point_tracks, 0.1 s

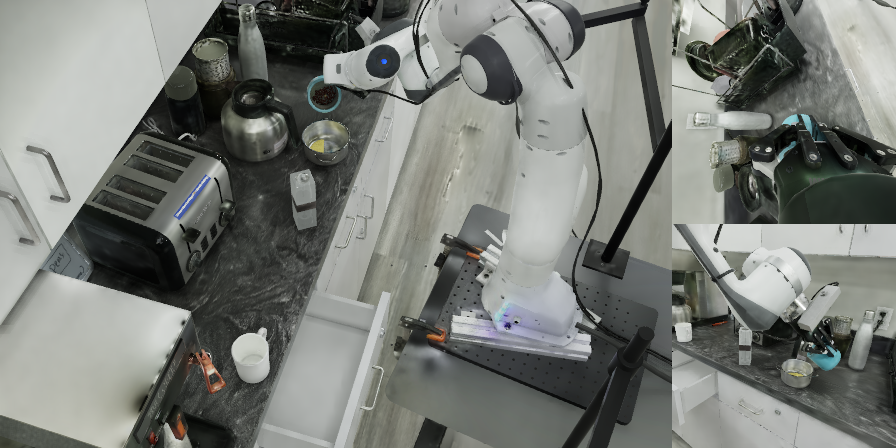R 13 -361 1766, -25 -10 96, 67 70 25, 15. Camera 1315, 0 -62 -78
0: (354.3, 73.8, 1.650)
1: (336.5, 73.2, 1.762)
2: (346.0, 83.9, 1.770)

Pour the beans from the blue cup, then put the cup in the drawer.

0: (354.2, 74.3, 1.650)
1: (338.5, 76.0, 1.764)
2: (343.9, 82.1, 1.769)
